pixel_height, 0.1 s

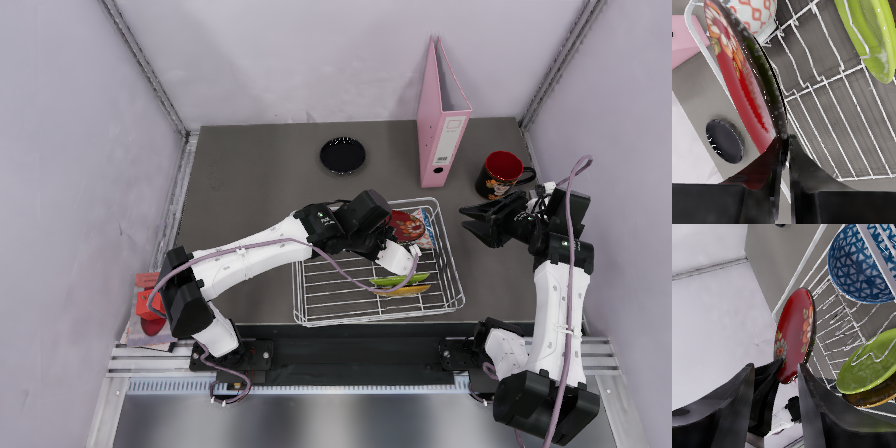R 264 699 401, -50 49 72, 28 87 -40, 36. L 63 755 377, 55 80 23, -40 50 -77, 7. Camera 964, -3 88 48, 100 3 0

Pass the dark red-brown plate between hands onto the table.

R469216265500500500501 L395205238548508491493
